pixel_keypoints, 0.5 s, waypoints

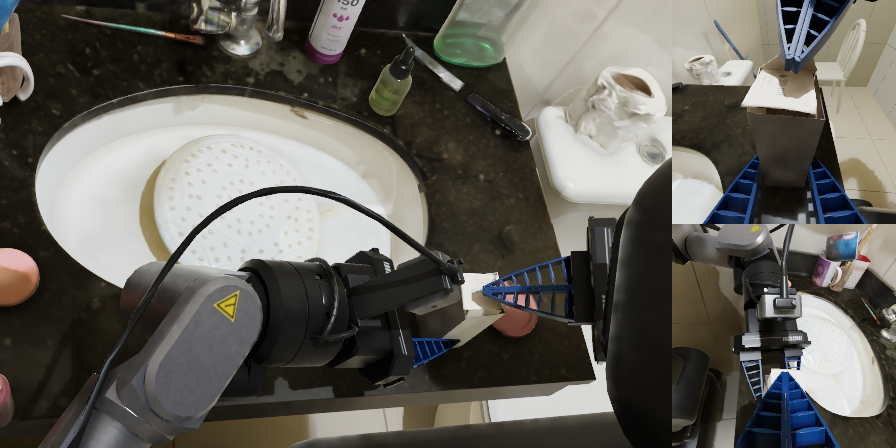R 143 59 713, -97 4 23, 3 -96 29, 0. L 103 96 794, 79 8 61, 21 89 -40, 39. Camera 721, 27 -45 -85

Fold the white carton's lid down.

R868587469726609470725575470 L509643500611685501597607499
